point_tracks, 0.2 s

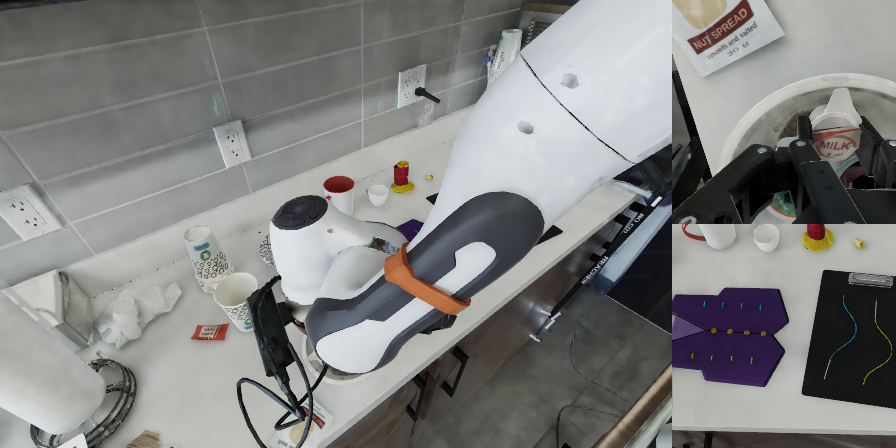R -21 241 609, 6 76 65, -40 -58 71, 32. Camera 631, -6 -76 -65
0: (318.4, 316.6, 0.531)
1: (330.0, 365.5, 0.591)
2: (319.7, 341.5, 0.628)

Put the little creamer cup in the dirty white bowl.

0: (318.3, 316.6, 0.531)
1: (331.4, 368.9, 0.586)
2: (318.4, 338.7, 0.632)
